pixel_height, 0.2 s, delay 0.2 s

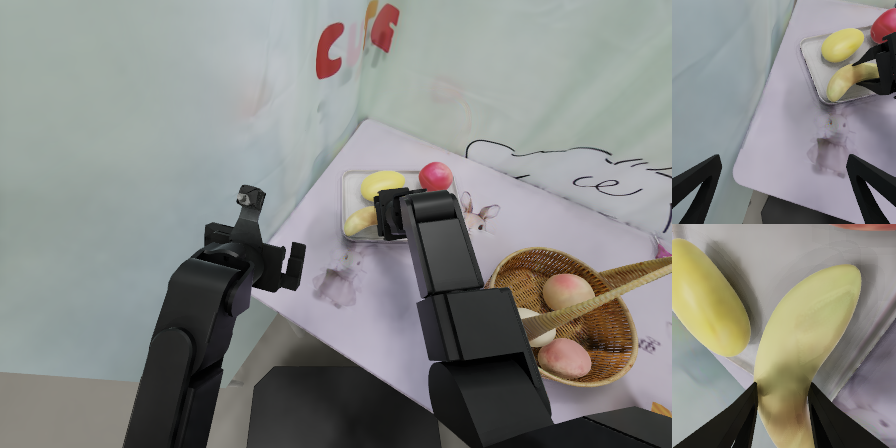R 101 585 355, -24 85 46, 13 50 -85, 38. L -108 438 215, 18 71 69, 97 0 -26, 99. Base. Camera 648, 0 87 50, 100 0 0

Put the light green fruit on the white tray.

R381213050494503496485 L270243210 B500500500
